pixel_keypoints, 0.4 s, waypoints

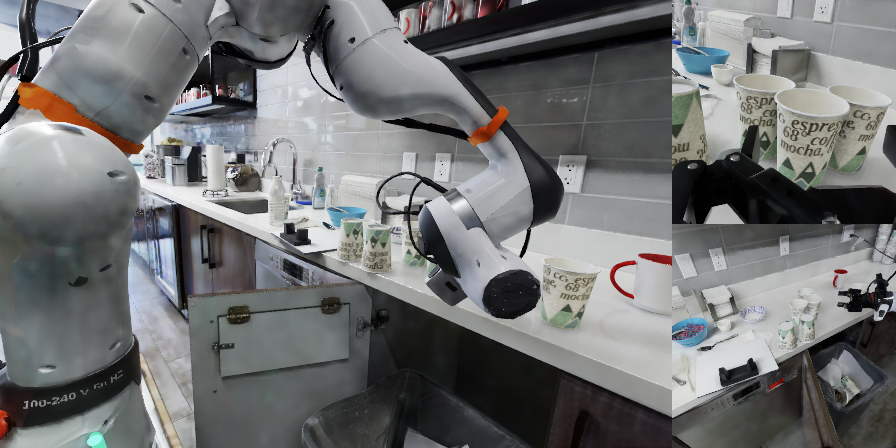R 252 26 729, 12 -18 98, 99 -5 -13, 88. Camera 297, 3 -98 -21

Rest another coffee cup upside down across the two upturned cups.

R614553664585533640628538638
